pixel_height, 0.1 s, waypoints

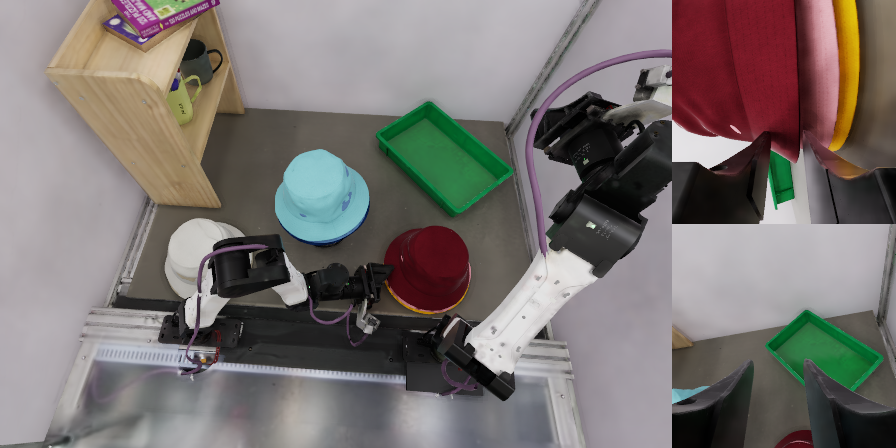R 346 428 421, 0 5 100, 95 31 -2, 40. L 142 905 333, 96 26 14, -25 97 -6, 25. Camera 958, 0 88 47, 100 0 0

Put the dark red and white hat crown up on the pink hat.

R551117530500501499501 L391269065499499502503
